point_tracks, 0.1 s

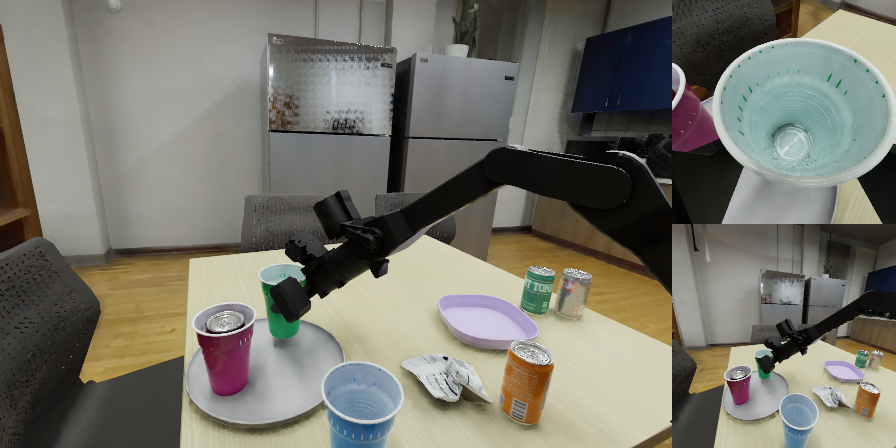R -86 138 604, -70 51 51, 47 -22 86, 74. Camera 393, 3 -96 -26
0: (334.5, 270.6, 0.543)
1: (273.4, 310.1, 0.563)
2: (303.5, 289.0, 0.644)

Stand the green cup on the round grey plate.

0: (334.8, 273.5, 0.544)
1: (274.1, 312.7, 0.565)
2: (303.7, 291.6, 0.644)
